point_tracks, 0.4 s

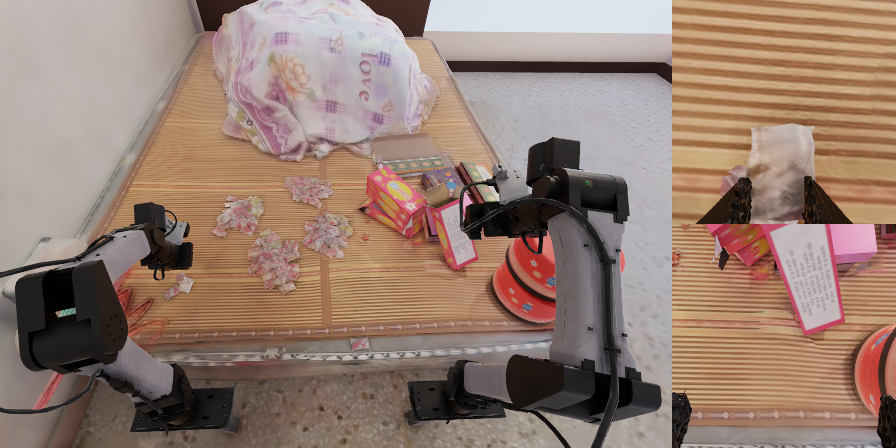R 321 6 631, -2 18 98, 100 -3 3, 94. L -428 108 846, -7 31 95, 99 -6 9, 27. Camera 801, 2 -62 -78
0: (524.7, 214.6, 0.513)
1: (461.4, 227.6, 0.629)
2: (514.6, 225.9, 0.633)
10: (164.3, 252.9, 0.732)
11: (193.0, 261.6, 0.848)
12: (175.8, 262.8, 0.844)

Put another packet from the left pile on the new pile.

0: (524.7, 214.6, 0.513)
1: (461.4, 227.6, 0.629)
2: (514.5, 225.8, 0.632)
10: (163.6, 264.0, 0.733)
11: (192.6, 269.5, 0.850)
12: (176.5, 270.7, 0.846)
